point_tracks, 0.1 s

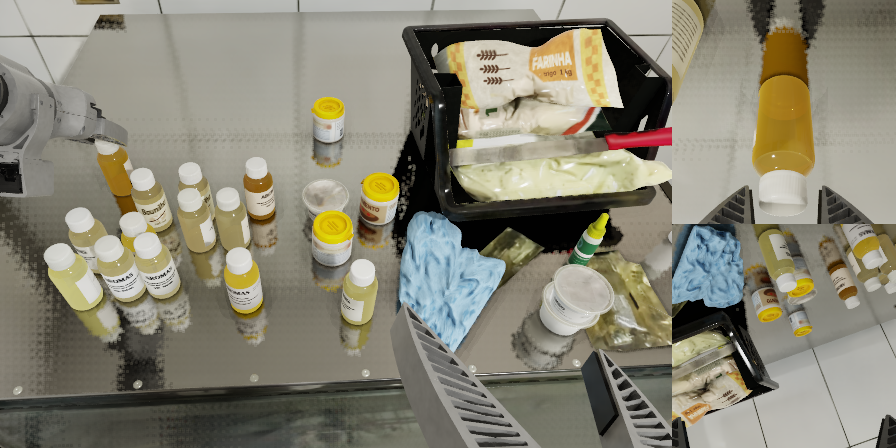R 99 73 275, -9 -44 89, -94 -25 -22, 119. L -336 -126 688, 1 -2 100, -100 -5 1, 41. Camera 547, 4 -66 -75
0: (645.6, 580.6, 0.167)
1: (603.7, 372.5, 0.290)
2: (397.3, 325.6, 0.259)
10: (55.5, 120.7, 0.568)
11: (84.3, 136.3, 0.689)
12: (125.7, 138.5, 0.688)

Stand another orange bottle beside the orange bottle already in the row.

10: (49.4, 110.5, 0.557)
11: (78.8, 128.1, 0.677)
12: (122.2, 130.4, 0.677)
